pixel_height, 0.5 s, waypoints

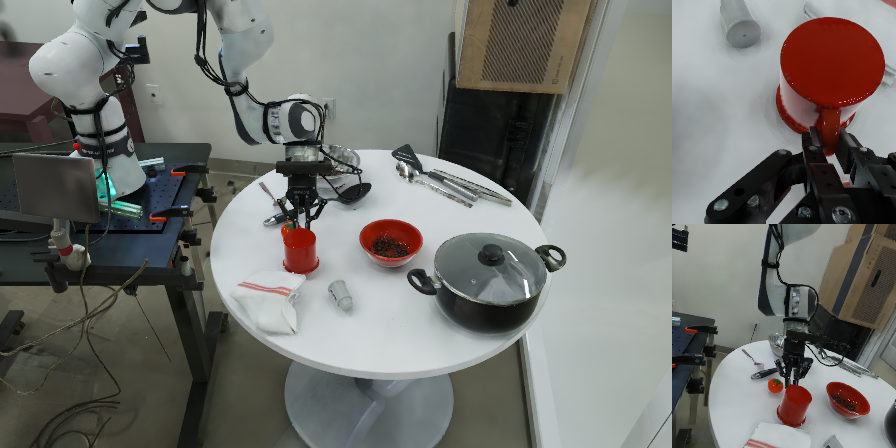R -85 854 1053, 0 79 -62, -100 0 1, 14. Camera 924, 0 62 79, 100 0 0

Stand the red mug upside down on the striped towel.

R303240049500502500486
